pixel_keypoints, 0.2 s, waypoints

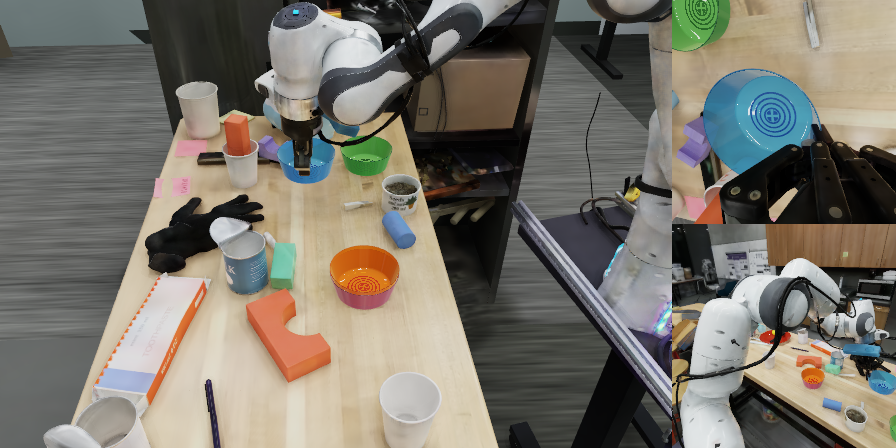R -62 -107 1125, 0 60 80, 0 80 -60, 2. Camera 716, -1 -79 -61

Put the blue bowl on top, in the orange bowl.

R482366433484433437484443439
